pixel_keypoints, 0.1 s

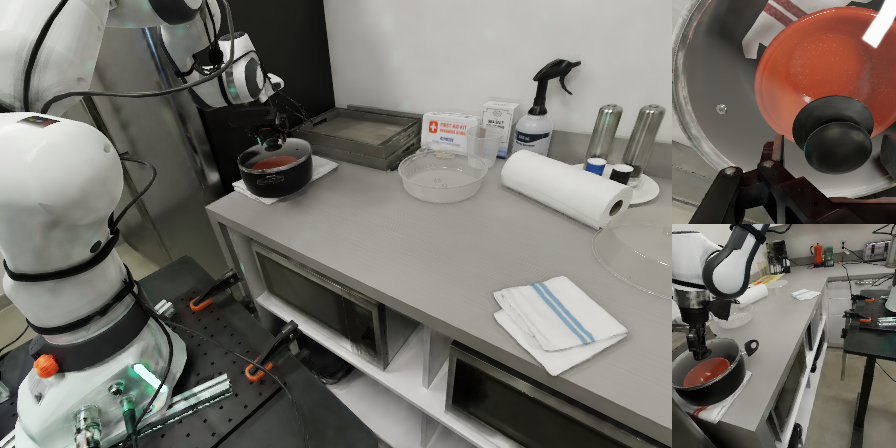R -205 -265 1147, 16 60 79, -98 3 18, 67. Camera 562, -12 -82 -56

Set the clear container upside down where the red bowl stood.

R422320477446368479423370478
